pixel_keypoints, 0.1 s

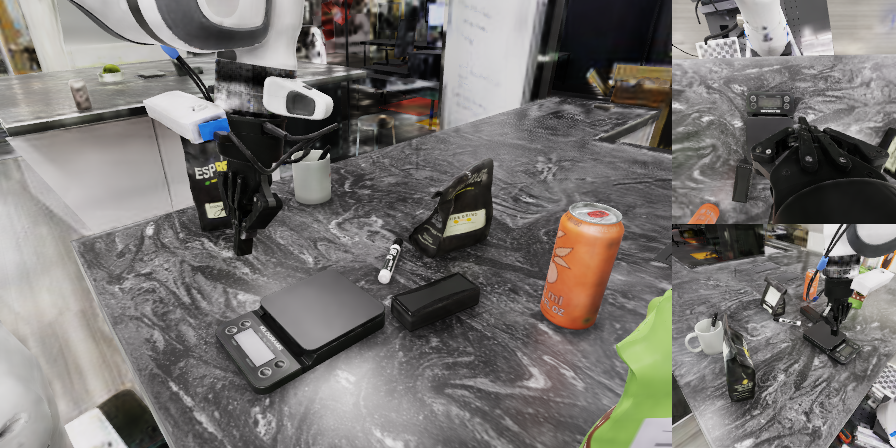R -119 26 543, -15 92 36, -60 -37 71, 0. Camera 388, -3 -88 -47

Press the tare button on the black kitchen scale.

R442424443429577429420563437
